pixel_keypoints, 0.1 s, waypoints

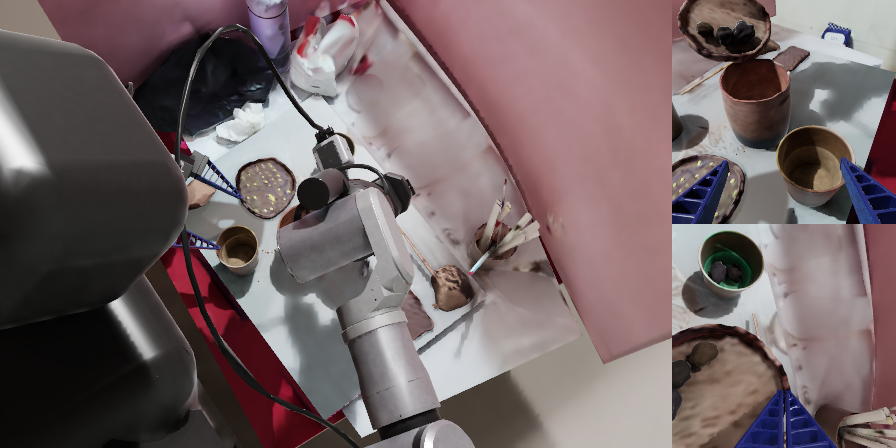R 65 -38 1102, 17 -23 96, 85 -47 -26, 4. L -166 -5 1156, 87 43 24, -35 89 -29, 83. Camera 1208, 1 -30 -95

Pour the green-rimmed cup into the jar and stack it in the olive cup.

R509477492525444488534430486 L363398510433478514445381516
